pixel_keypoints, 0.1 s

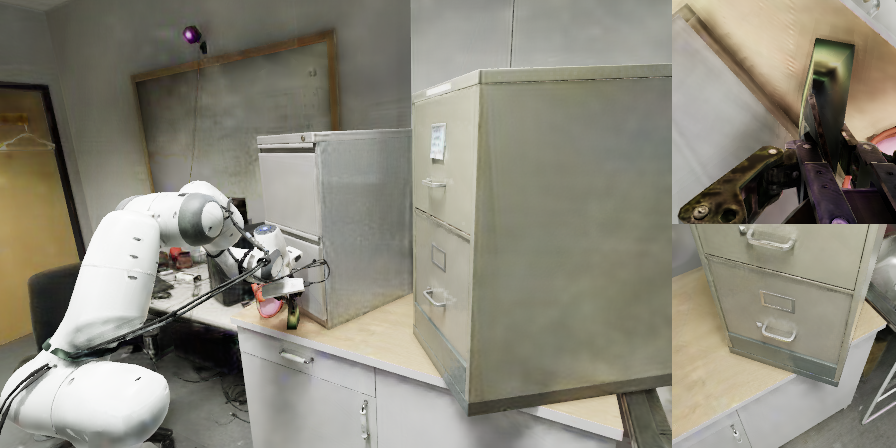R -160 281 1301, 16 77 61, -98 19 1, 20. Camera 659, -5 -97 -23

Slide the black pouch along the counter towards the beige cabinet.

R448579495458613494454615494
